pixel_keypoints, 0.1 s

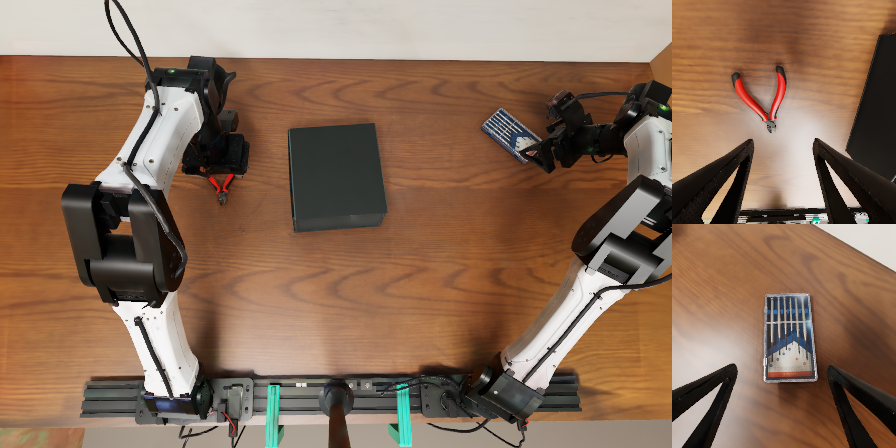R 440 -180 852, -44 -16 88, 73 -64 25, 89. L -220 -100 777, 0 36 93, 100 4 -1, 59. Camera 790, 3 -33 -94

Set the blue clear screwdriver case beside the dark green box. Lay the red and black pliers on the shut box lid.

R754385524684408520715363520 L364380513399426516363429509
